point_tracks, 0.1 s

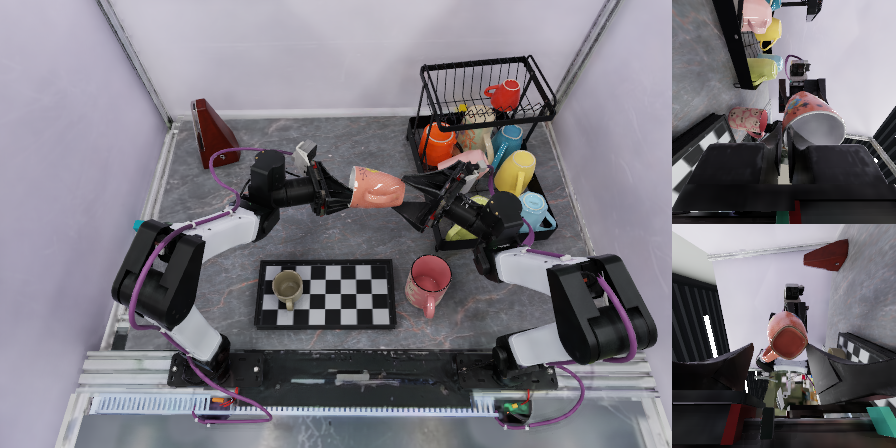R 136 -64 827, -81 -54 23, -12 53 84, 87. L 41 -56 866, 95 -17 26, 14 -51 -85, 7. Camera 942, -3 -50 -87
0: (457.2, 224.3, 0.800)
1: (411.4, 175.0, 0.782)
2: (397.8, 206.9, 0.872)
10: (299.8, 206.2, 0.835)
11: (357.1, 193.4, 0.855)
12: (354.7, 200.8, 0.877)

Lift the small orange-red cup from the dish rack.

0: (470.4, 230.8, 0.808)
1: (424.0, 182.2, 0.801)
2: (413.1, 213.7, 0.890)
10: (291.6, 206.2, 0.838)
11: (347.5, 195.0, 0.870)
12: (345.1, 199.7, 0.887)
